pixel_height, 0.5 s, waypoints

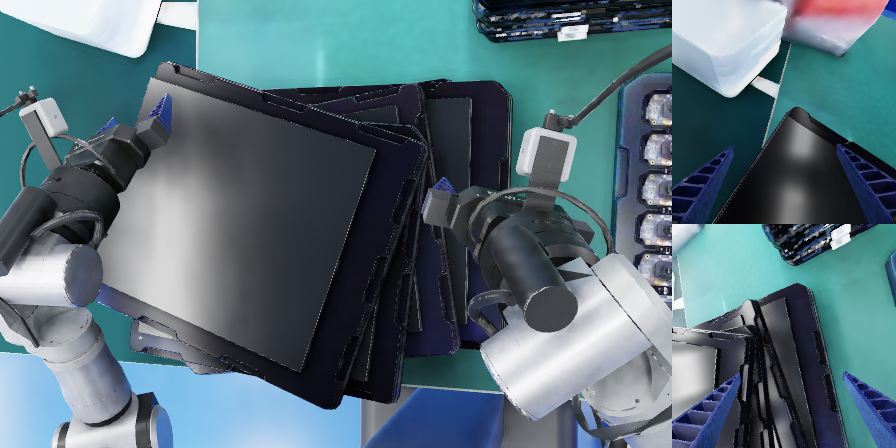R -62 735 54, -27 83 48, 89 41 -20, 103. L -524 743 175, -2 63 78, 95 -22 21, 103. Camera 924, -31 95 3, 95 31 0

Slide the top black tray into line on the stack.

R455236177458547520500 L106142173461471476500
